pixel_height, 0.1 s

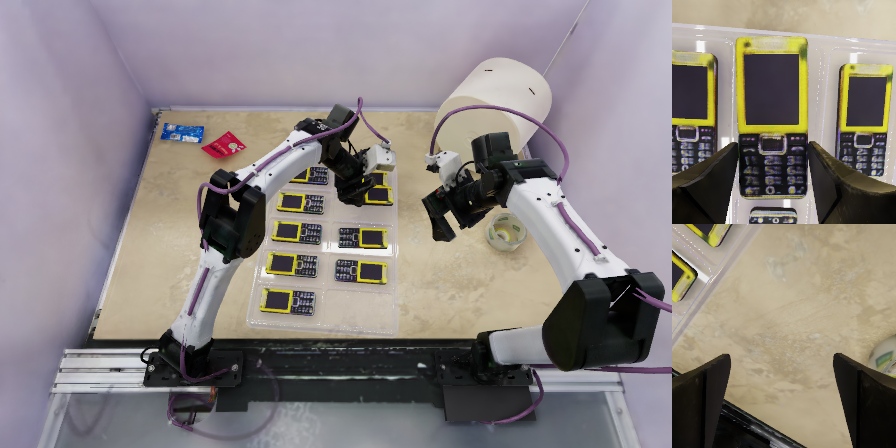R 253 716 394, -31 91 29, 78 7 62, 82. L 66 787 523, 65 76 -4, 0 -5 -100, 55. Camera 859, 0 88 48, 100 -1 0

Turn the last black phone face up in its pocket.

R456233132496497488499 L356197055504508507486
